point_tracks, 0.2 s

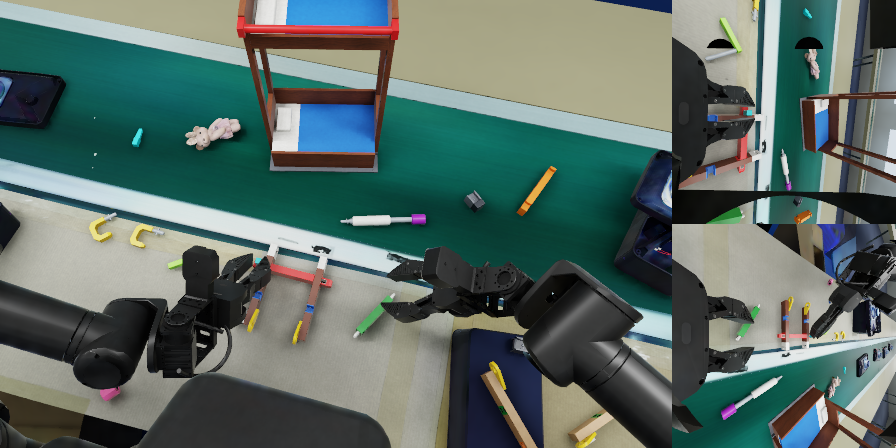R 103 124 827, -62 16 77, 25 -89 39, 49. L -154 76 871, 24 -36 90, 96 20 -18, 24. Camera 881, 0 -39 -92
0: (445.1, 288.2, 0.734)
1: (388.5, 310.0, 0.813)
2: (396.0, 274.0, 0.840)
10: (227.3, 294.6, 0.762)
11: (266.5, 266.1, 0.867)
12: (245.5, 261.3, 0.875)

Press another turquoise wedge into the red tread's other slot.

0: (445.0, 288.2, 0.734)
1: (388.4, 310.2, 0.813)
2: (396.0, 273.8, 0.840)
10: (217.3, 298.9, 0.741)
11: (258.5, 269.0, 0.845)
12: (236.6, 264.1, 0.853)
